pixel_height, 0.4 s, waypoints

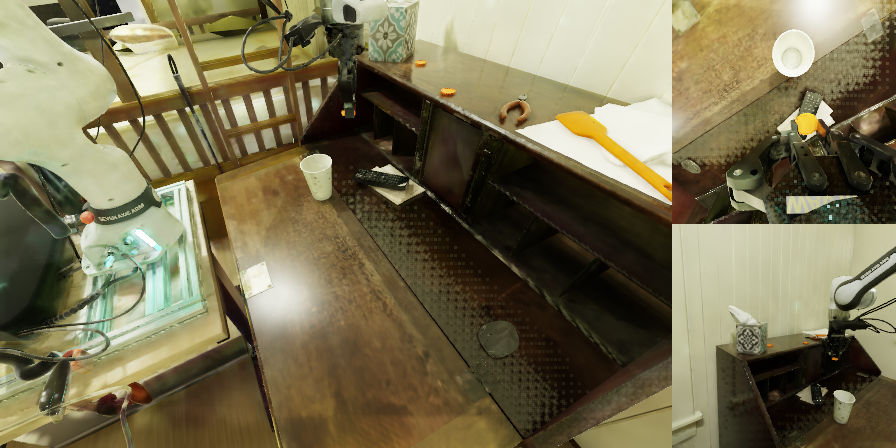R 10 275 632, 2 100 -2, 13 2 99, 31. Camera 526, -6 72 69, 100 8 0

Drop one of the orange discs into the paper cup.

R315132202502492501470
